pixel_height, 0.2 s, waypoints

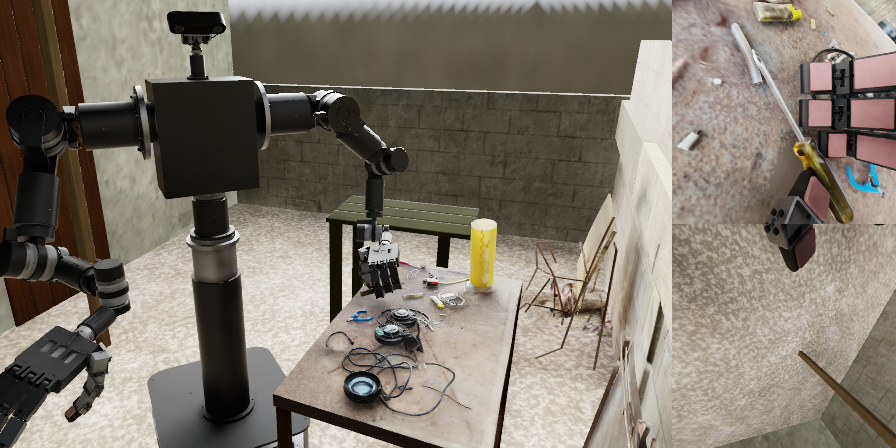R -607 761 865, 46 62 -64, -83 4 -56, 117, tips -37 84 167, 68 210 227, 66 239 203, 65 257 170. L 151 867 1650, -73 55 -40, -58 -18 80, 13, tips -17 -100 156, -22 -128 145, -39 -130 108, -39 -146 81. Base. Camera 906, 0 34 94, 100 0 0

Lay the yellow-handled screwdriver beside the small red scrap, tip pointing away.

R050421145t500500500i500500500m500500500 L376293037501516500499t500500500i500499500m500499500r500500500 B500500500
